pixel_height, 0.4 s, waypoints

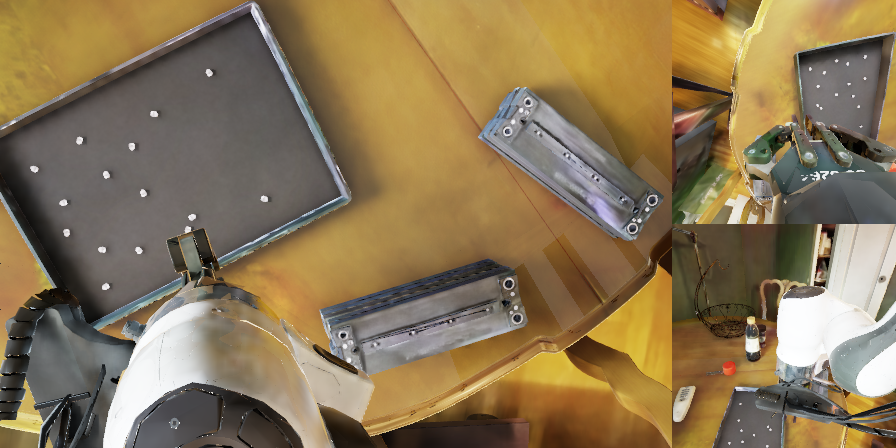R -7 594 -117, -1 100 0, -29 0 96, 22. Camera 681, 15 98 -9, 99 -15 0

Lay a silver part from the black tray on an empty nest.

R140263031500503498499
